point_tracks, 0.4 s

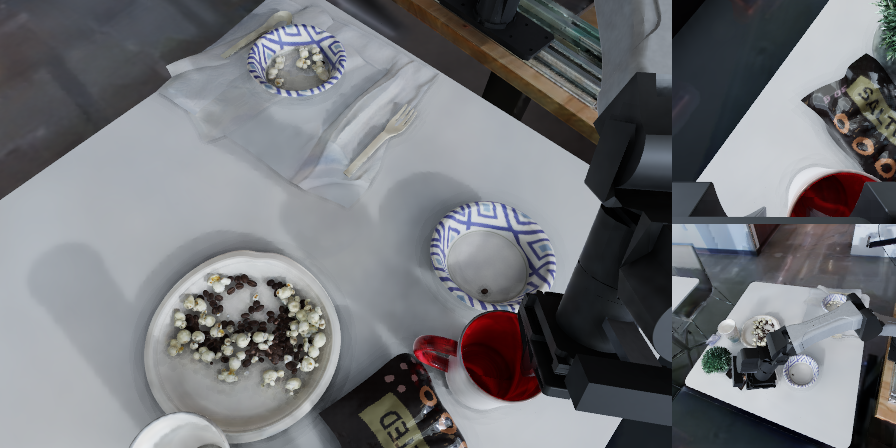R 205 140 477, -10 86 49, -99 -14 6, 34. Camera 578, 0 -47 -88
0: (588.1, 266.1, 0.418)
1: (573.1, 371.4, 0.475)
2: (517.1, 362.5, 0.478)

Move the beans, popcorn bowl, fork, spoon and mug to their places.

0: (588.5, 265.3, 0.417)
1: (555.4, 367.7, 0.476)
2: (534.7, 364.4, 0.477)
